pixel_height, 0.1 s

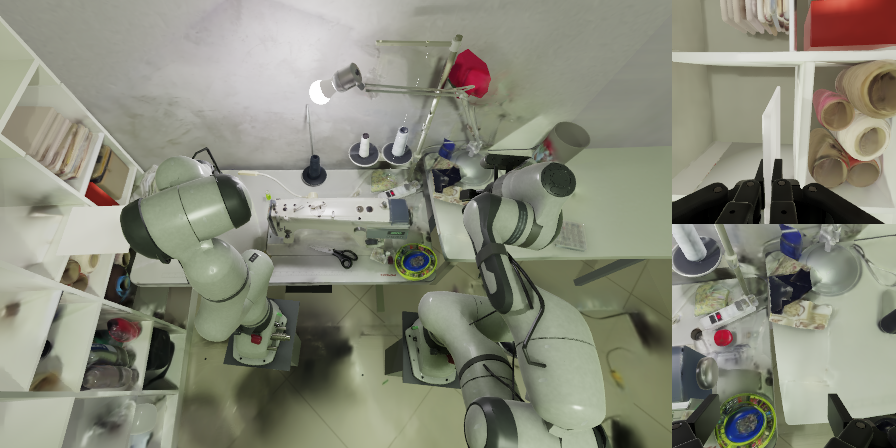R 438 801 503, 4 89 44, 100 0 -9, 88. L -653 903 478, -99 -1 -12, -1 100 -1, 7. Camera 1186, 1 89 46, 100 -1 0

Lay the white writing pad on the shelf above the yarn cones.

R478199385500500500501 L120221281500501500493
